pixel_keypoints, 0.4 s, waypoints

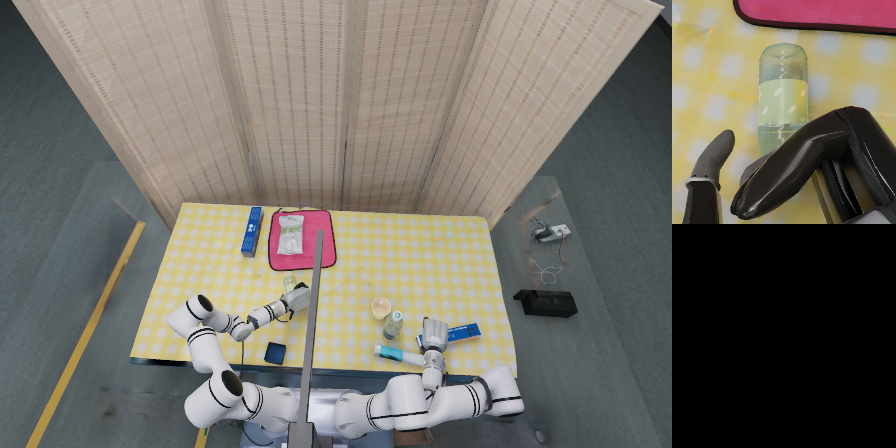R 311 397 1281, -24 36 90, 20 -89 41, 68, tips -17 86 132, -25 143 137, -30 87 92, -42 91 72, -59 88 68. L -163 274 1416, -26 7 96, 96 -11 27, 77, tips 9 78 133, 24 143 140, 32 81 94, 39 80 74, 53 87 60. Camera 1418, 3 -54 -84

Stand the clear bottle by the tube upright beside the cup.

R602692477584711481587677478 L464610500470603499448608501
